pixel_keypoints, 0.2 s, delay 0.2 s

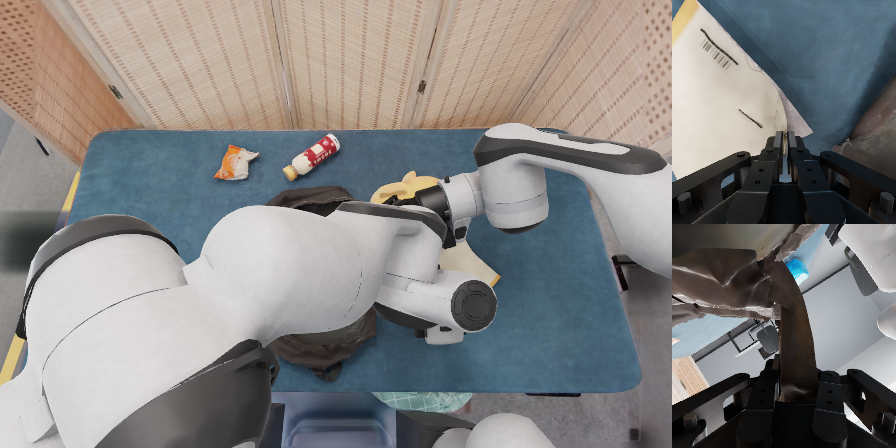R 63 3 725, -95 29 10, 8 55 -83, 10. L 185 141 818, -1 9 100, -100 7 -2, 4. Camera 878, -1 -40 -92

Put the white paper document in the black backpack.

R589476500530498495532506506 L577587486563583488570584487
